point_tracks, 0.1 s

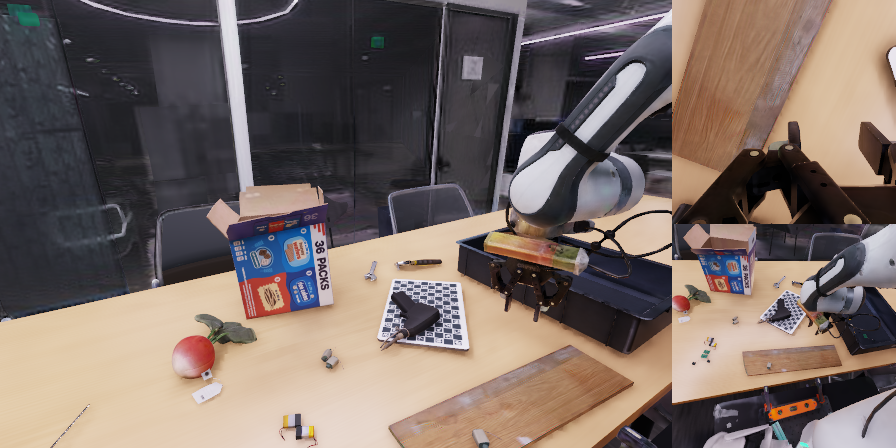R 372 174 654, 2 95 30, -74 -19 65, 49. Camera 506, -2 -95 -32
0: (531.3, 255.4, 0.618)
1: (541.7, 317.3, 0.632)
2: (503.5, 304.9, 0.676)

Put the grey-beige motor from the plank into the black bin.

0: (529.3, 265.7, 0.574)
1: (540.7, 329.5, 0.595)
2: (498.5, 318.3, 0.630)
